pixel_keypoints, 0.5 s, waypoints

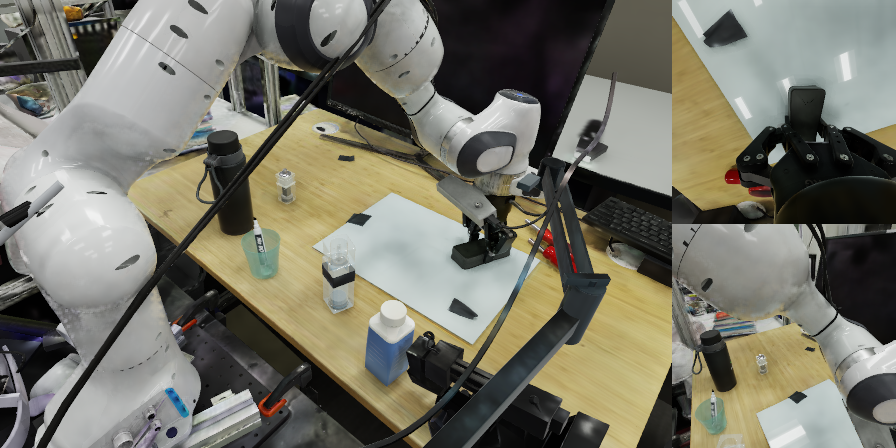R 311 58 957, 0 80 60, -40 -55 73, 48. Camera 645, 0 -80 -60

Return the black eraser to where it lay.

R639452458632530476623518447
